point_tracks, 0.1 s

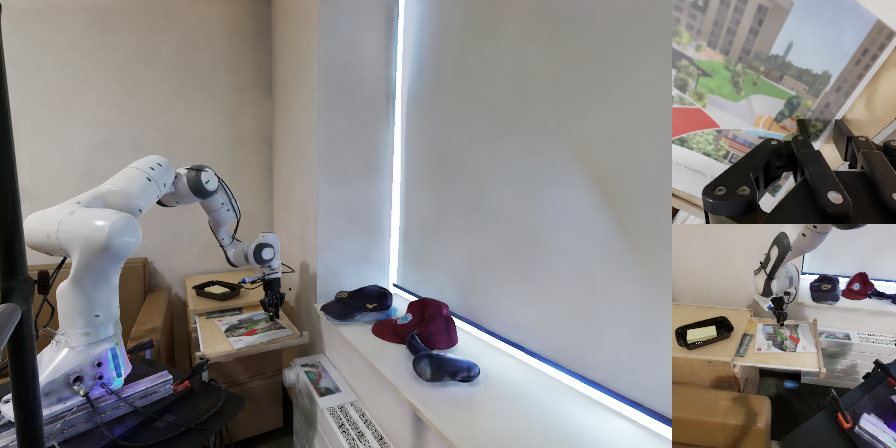R -255 385 1364, 8 100 0, 50 -4 87, 26. Camera 531, 1 -99 -13
0: (272.2, 288.1, 1.364)
1: (270.6, 318.6, 1.344)
2: (278.0, 315.4, 1.384)

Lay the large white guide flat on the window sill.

0: (272.8, 288.0, 1.366)
1: (271.2, 318.4, 1.346)
2: (278.6, 315.3, 1.386)
